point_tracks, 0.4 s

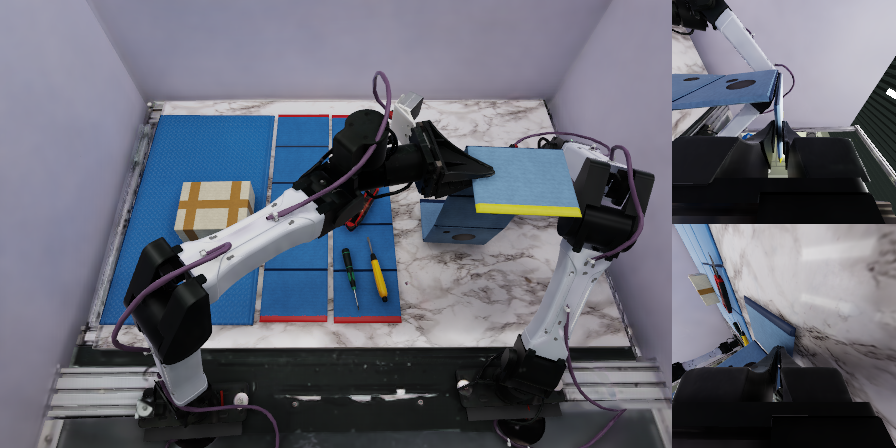R 340 -32 968, -74 20 64, 66 41 63, 0. L 211 -78 595, 98 -19 10, 0 -49 -87, 7. Camera 851, 0 -49 -87
0: (530.7, 198.6, 0.891)
1: (476.3, 208.9, 0.961)
2: (479.9, 212.5, 0.974)
10: (400.7, 185.3, 0.583)
11: (481.8, 165.1, 0.583)
12: (476.2, 176.3, 0.607)

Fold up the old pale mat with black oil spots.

0: (528.6, 201.4, 0.899)
1: (474.9, 210.0, 0.972)
2: (478.5, 213.4, 0.985)
10: (398.4, 184.2, 0.590)
11: (477.3, 167.3, 0.596)
12: (472.9, 175.4, 0.614)
